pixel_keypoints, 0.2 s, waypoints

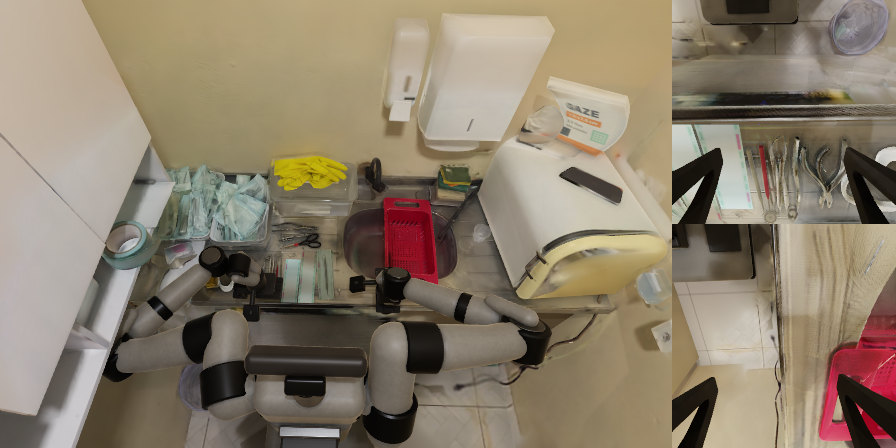R 147 222 1115, 0 55 83, 4 -83 55, 89. L -222 215 1110, 0 56 83, -100 -3 1, 89. Camera 1111, 2 -57 -82

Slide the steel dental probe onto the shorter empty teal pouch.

L420581503410605504443607504
